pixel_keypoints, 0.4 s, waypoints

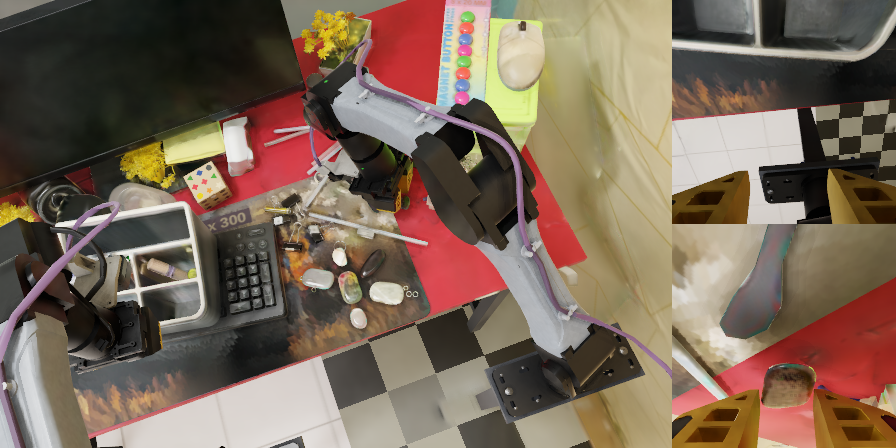R 102 -46 902, 43 50 75, 42 -85 33, 23. L -259 154 690, 11 36 92, 97 -26 -2, 36. Camera 865, -11 -35 -93

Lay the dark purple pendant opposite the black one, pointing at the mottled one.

R479524383519551419514532411 L246654500320671500274690500
